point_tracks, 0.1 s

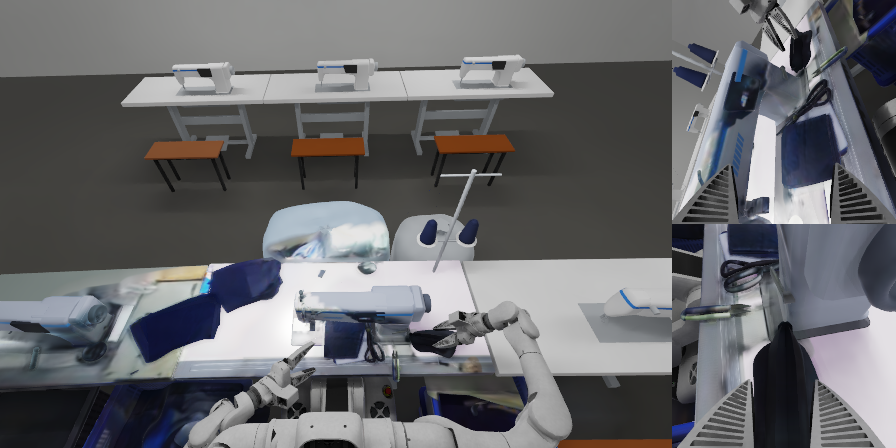R 411 460 1241, -51 48 71, 20 -74 65, 61. L -88 483 1104, 65 -19 73, 2 97 24, 98. Camera 1319, -2 -66 -75
0: (460.5, 330.0, 1.156)
1: (437.0, 346.9, 1.215)
2: (436.7, 327.5, 1.267)
10: (286.2, 375.9, 1.016)
11: (312.4, 371.3, 1.118)
12: (311.1, 343.1, 1.090)

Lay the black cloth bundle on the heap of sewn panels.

0: (460.0, 329.0, 1.161)
1: (436.4, 348.1, 1.214)
2: (436.2, 324.1, 1.278)
10: (286.1, 375.8, 1.016)
11: (312.4, 371.5, 1.118)
12: (311.1, 342.8, 1.090)
